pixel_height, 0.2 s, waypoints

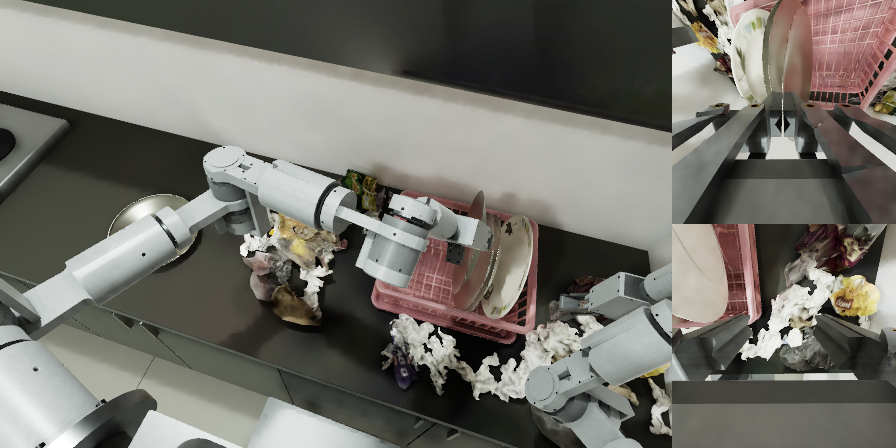R 484 768 288, 5 99 15, 95 0 -32, 67. L 271 678 416, 51 78 35, -82 32 48, 2. Camera 981, 0 83 56, 100 0 0

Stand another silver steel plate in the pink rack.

R585320215500500500502 L472246281499500500498
